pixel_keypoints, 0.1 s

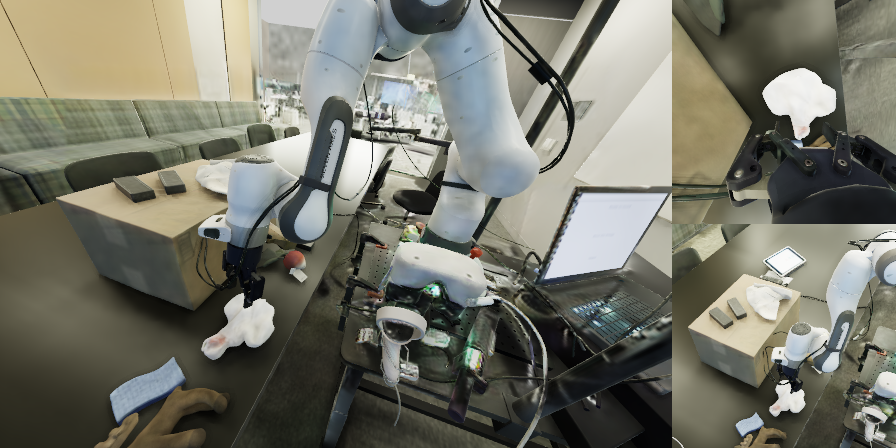R -243 180 533, -26 88 39, 75 44 -50, 75. Camera 595, 15 -84 -53

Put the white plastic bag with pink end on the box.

R396576433379618433405658434
